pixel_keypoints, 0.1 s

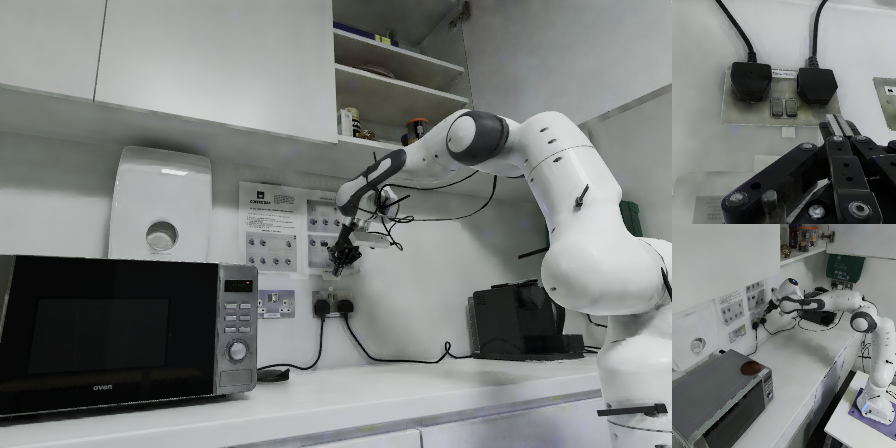R 3 154 1254, -34 90 27, -81 -13 -57, 0. Camera 119, -4 -97 26

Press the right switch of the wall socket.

R523527534510575533508575537
